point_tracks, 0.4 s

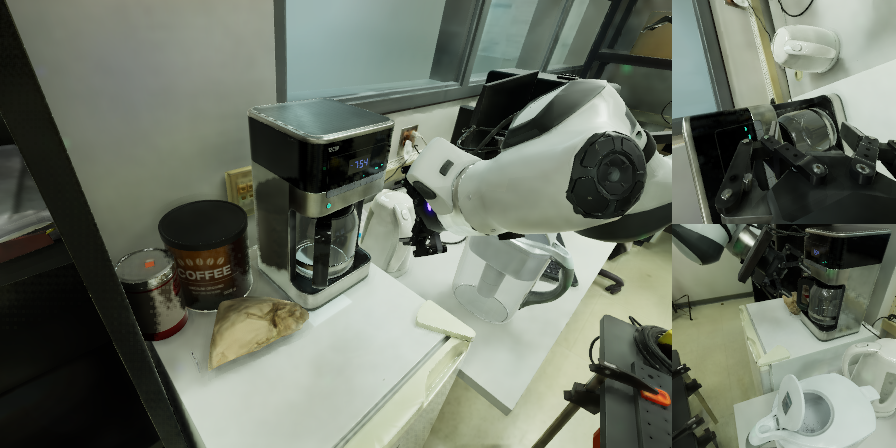R 114 -18 577, -29 6 95, 14 99 -2, 88. Camera 645, 8 -83 -55
0: (440.6, 206.4, 0.462)
1: (395.9, 184.0, 0.578)
2: (404.3, 243.9, 0.576)

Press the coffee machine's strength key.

0: (423.9, 203.5, 0.478)
1: (384.3, 179.3, 0.592)
2: (390.4, 237.7, 0.594)
